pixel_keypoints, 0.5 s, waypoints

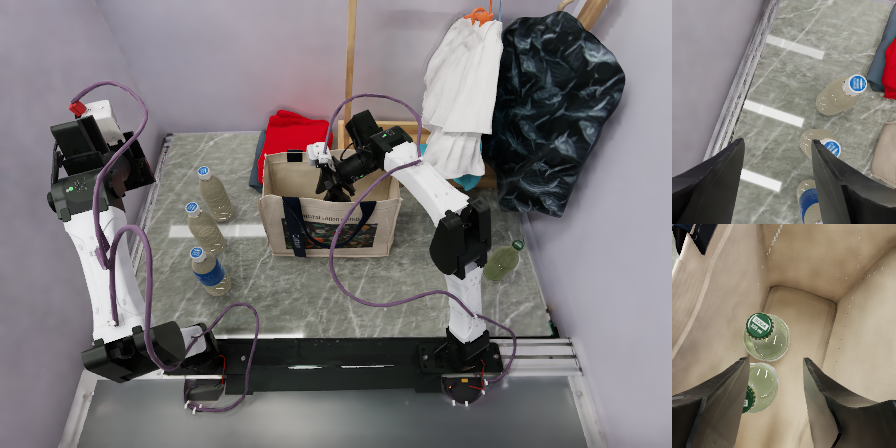R -36 -67 916, -84 44 33, -26 -85 46, 47. L -421 -105 762, -29 -37 88, 94 -30 19, 56. Camera 961, 1 -51 -86

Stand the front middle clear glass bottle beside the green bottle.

R526428507489479504482451503 L283449499317416501275432500
